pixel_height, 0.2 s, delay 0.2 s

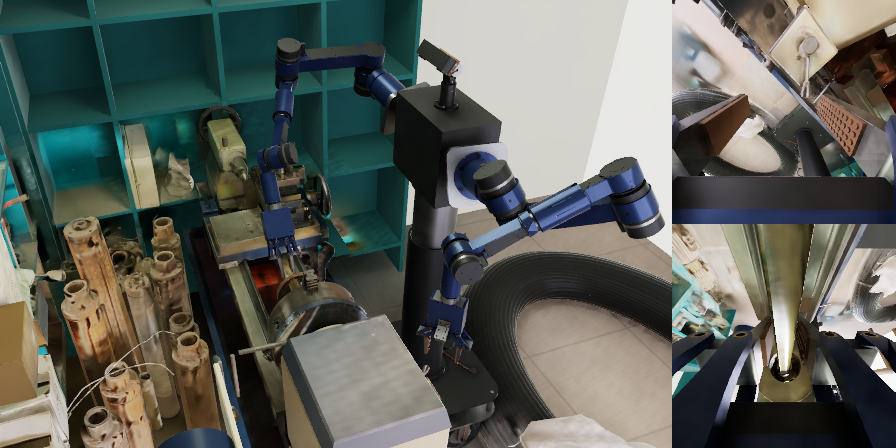R -140 1147 1435, 21 79 -57, 94 0 34, 22. L 259 1143 1105, 0 100 0, -91 0 42, 68. Camera 1378, 0 56 83, 100 0 0

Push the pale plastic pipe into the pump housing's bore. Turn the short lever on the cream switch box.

R287271233500500500548 L442355235500500500502
